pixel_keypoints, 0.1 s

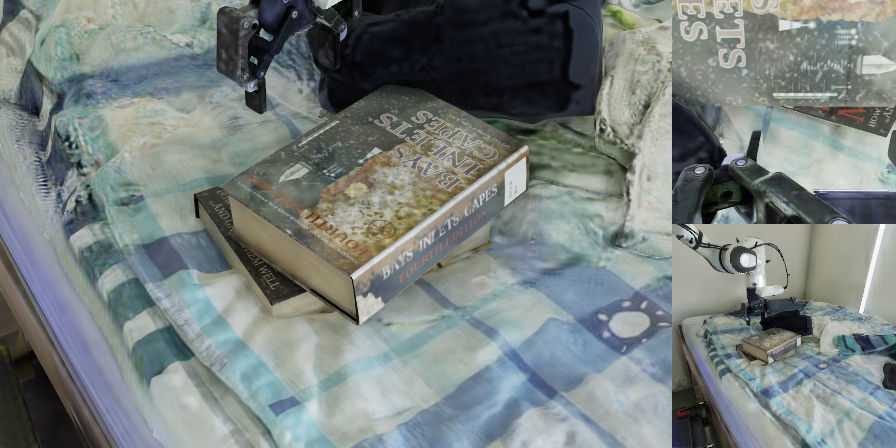R -38 -123 884, 0 73 68, -69 50 -53, 88. Camera 691, 0 -73 -68

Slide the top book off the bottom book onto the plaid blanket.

R454130504499262504415337504
